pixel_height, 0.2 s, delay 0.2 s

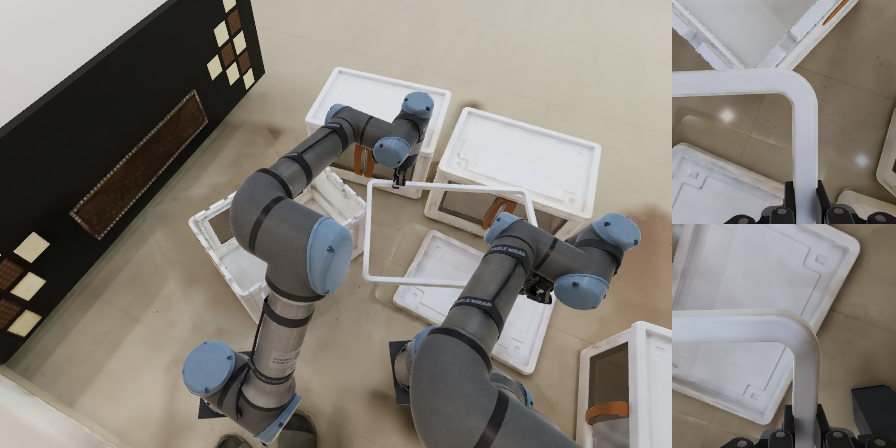R 457 911 371, -17 98 4, -10 2 -99, 16. L 168 922 725, -5 100 2, 11 -2 99, 16. Camera 1280, -2 85 53, 100 2 0

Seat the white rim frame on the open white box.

R479261385498478501484 L343178374499478501484
